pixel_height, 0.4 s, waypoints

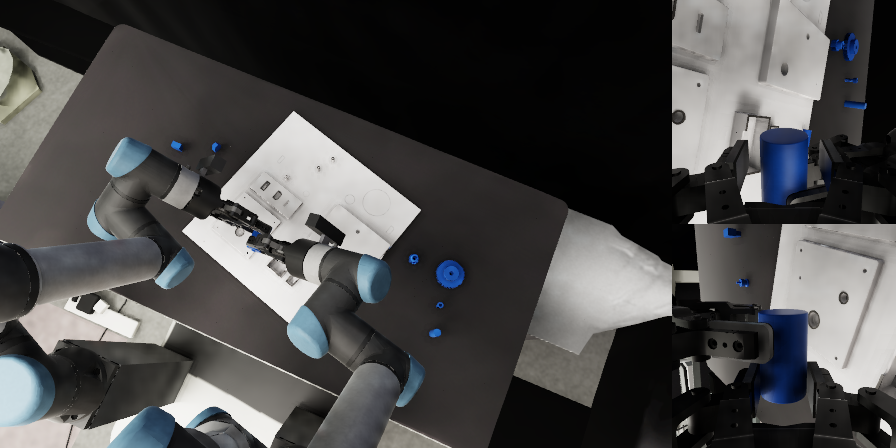R -150 1020 209, -75 57 32, 53 82 -22, 30. L -159 1021 247, 76 57 -32, 53 -82 -22, 48. Camera 1130, 0 97 24, 100 0 0

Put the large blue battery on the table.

R261246110500500500470 L258228109500500500460
